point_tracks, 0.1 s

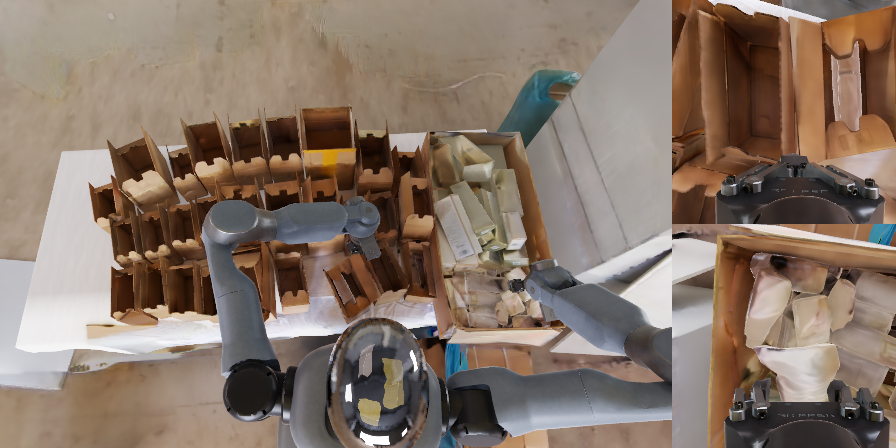R 571 178 1238, 21 11 97, -95 26 18, 59. L 88 97 1341, 6 37 93, -93 35 -7, 0. Camera 1440, 0 -39 -92
0: (532.2, 283.3, 1.122)
1: (535.2, 278.9, 1.231)
2: (508.8, 285.0, 1.245)
10: (362.2, 241.4, 1.230)
11: (359.5, 254.3, 1.341)
12: (365.1, 252.2, 1.342)

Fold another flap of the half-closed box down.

0: (528.3, 282.8, 1.105)
1: (527.6, 280.0, 1.218)
2: (503.2, 284.2, 1.227)
10: (361.8, 242.3, 1.233)
11: (357.1, 255.7, 1.343)
12: (362.7, 253.7, 1.345)
